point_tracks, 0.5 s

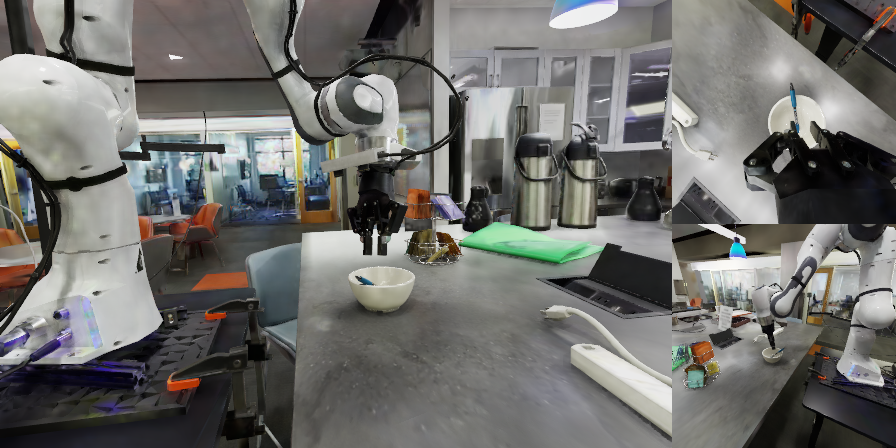R 77 51 691, -3 99 -10, -70 5 71, 32. Camera 276, -4 -99 -16
0: (375.9, 190.2, 0.703)
1: (385.3, 249.6, 0.673)
2: (364.8, 249.6, 0.709)

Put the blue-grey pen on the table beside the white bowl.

0: (384.5, 193.4, 0.693)
1: (389.9, 254.6, 0.666)
2: (365.7, 252.1, 0.695)
